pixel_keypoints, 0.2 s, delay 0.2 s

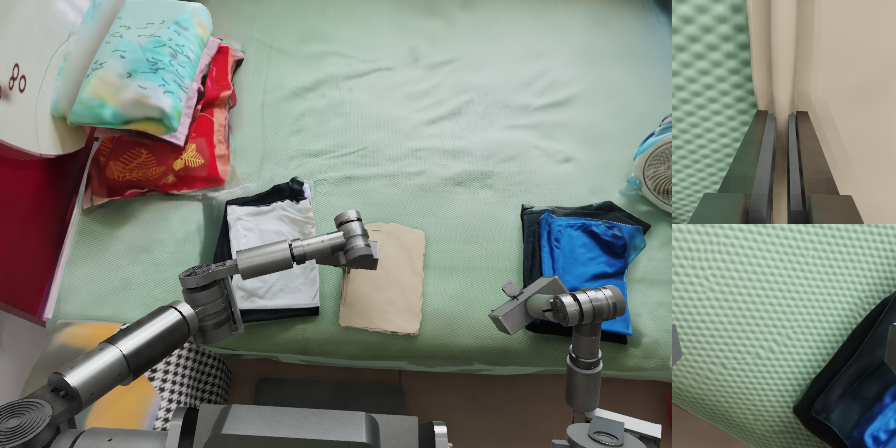R 416 187 1132, 4 12 99, 82 -57 4, 80. L 28 119 1248, 1 42 91, 99 10 -6, 4. Camera 1194, -1 -43 -90

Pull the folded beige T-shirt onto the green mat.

R691622500 L511542501519569500502565501
